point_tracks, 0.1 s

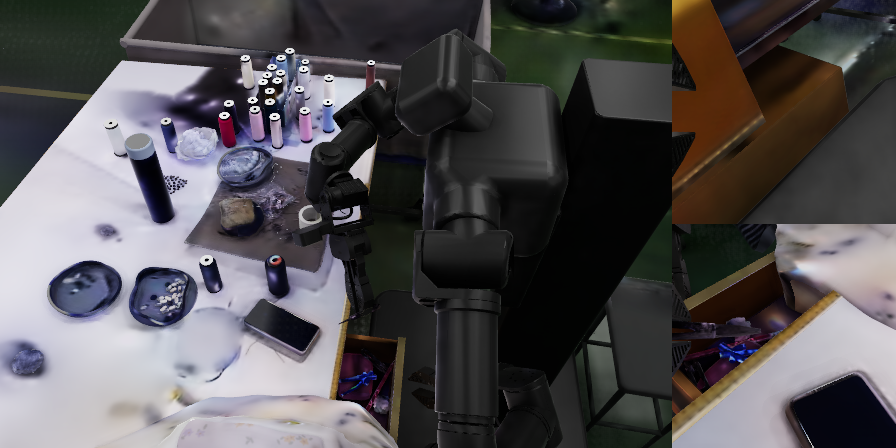R 57 183 1216, 19 96 19, -49 -7 87, 14. L 185 365 1275, -55 5 83, 26 96 11, 30. Camera 1325, 0 -65 -76
0: (352.0, 255.8, 1.193)
1: (366.7, 310.2, 1.201)
2: (358.4, 306.9, 1.231)
10: (456.3, 395.4, 1.175)
11: (420.3, 395.0, 1.278)
12: (415.0, 374.7, 1.272)

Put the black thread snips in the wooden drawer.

0: (359.2, 273.5, 1.172)
1: (372.2, 326.2, 1.196)
2: (367.1, 323.4, 1.213)
10: (456.3, 395.3, 1.175)
11: (420.3, 395.0, 1.278)
12: (415.0, 374.5, 1.272)
